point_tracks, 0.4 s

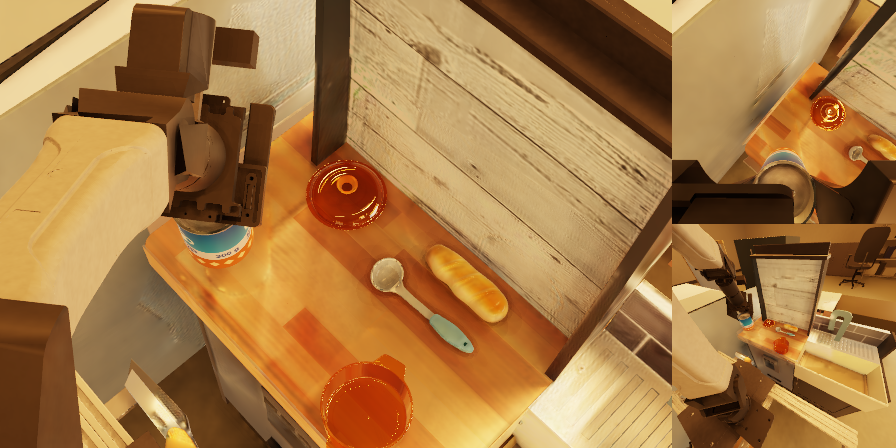R -114 -12 773, 8 -2 100, 99 12 -7, 61. Camera 806, 0 -48 -88
0: (173.7, 211.1, 0.653)
1: (164.8, 205.6, 0.776)
2: (253.6, 216.6, 0.770)

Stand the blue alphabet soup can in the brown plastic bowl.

0: (213.7, 266.4, 0.627)
1: (213.6, 251.0, 0.750)
2: (289.5, 271.0, 0.741)
